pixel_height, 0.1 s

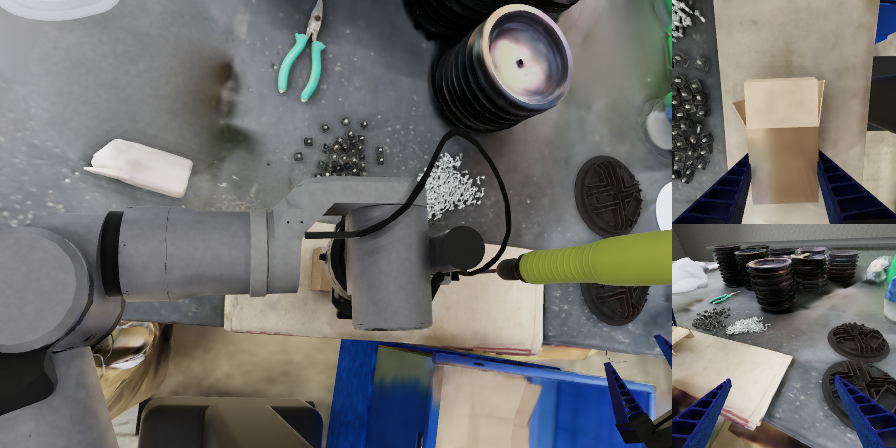R 638 561 -78, -32 28 91, 95 4 32, 103. L 244 666 37, 26 97 -1, -5 0 -100, 58. Camera 698, 33 93 14, 94 -33 0

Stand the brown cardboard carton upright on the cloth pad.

L343269043501498495496
